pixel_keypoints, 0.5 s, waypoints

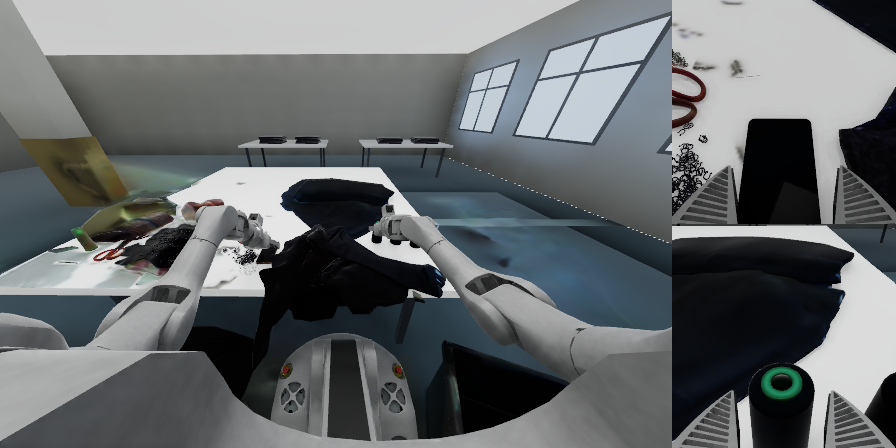R 215 23 951, 0 4 100, 100 0 0, 76. L -319 108 889, -2 32 95, 100 -2 2, 85. Base. Camera 576, 0 -87 -50

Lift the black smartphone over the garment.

R549503444532505451555505451 L426528528441536524428536526 B499501500
